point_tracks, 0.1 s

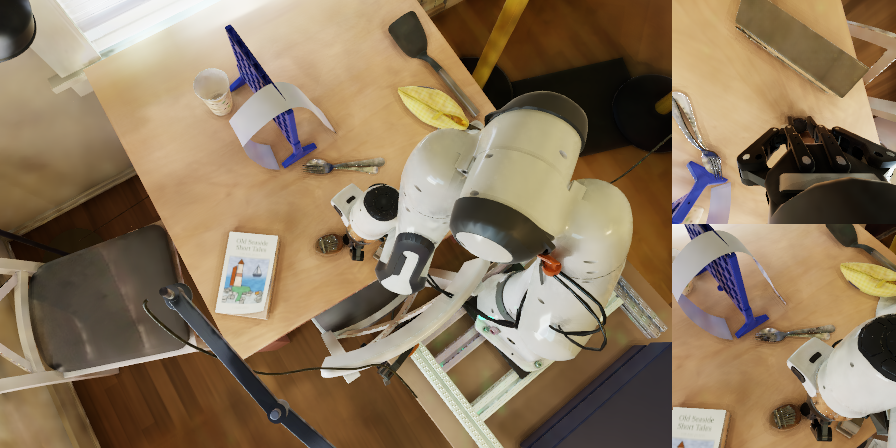R 43 37 1248, -13 22 97, -6 97 -23, 30. Camera 1236, -1 -23 -97
0: (362.0, 228.7, 1.132)
1: (353.9, 228.9, 1.253)
2: (352.9, 248.9, 1.242)

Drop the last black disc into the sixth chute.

0: (362.4, 225.3, 1.107)
1: (353.9, 232.3, 1.225)
2: (353.5, 240.4, 1.220)
